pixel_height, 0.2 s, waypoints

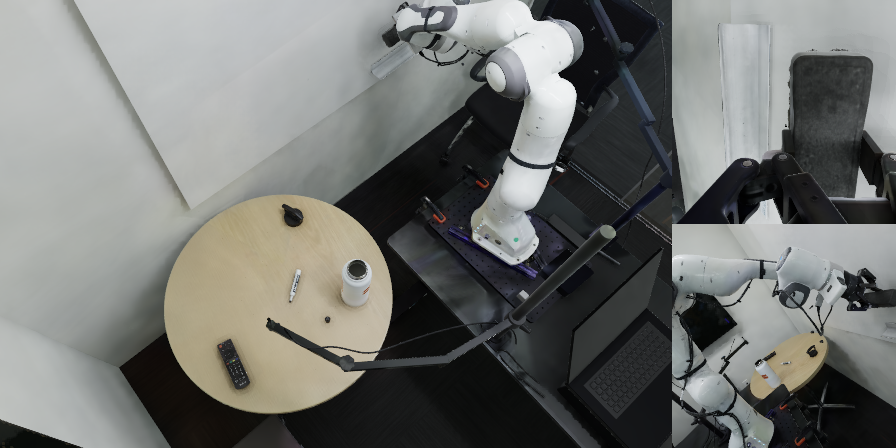R 222 1179 1341, -34 79 50, -57 -60 56, 48. Camera 1582, 0 89 46, 100 0 0

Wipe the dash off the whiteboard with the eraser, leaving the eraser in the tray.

R399033398497500502460
